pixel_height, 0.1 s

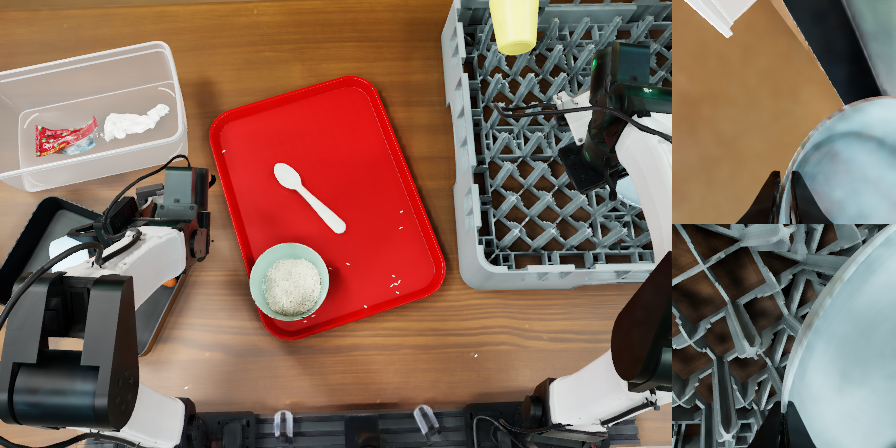R 373 767 324, 31 94 12, 89 -33 31, 3. L -380 773 230, -97 20 11, 9 77 -63, 7. Camera 891, -1 95 30, 100 1 0

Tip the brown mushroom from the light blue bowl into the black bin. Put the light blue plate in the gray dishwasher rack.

R604172126501504499497 L073237128502497507493
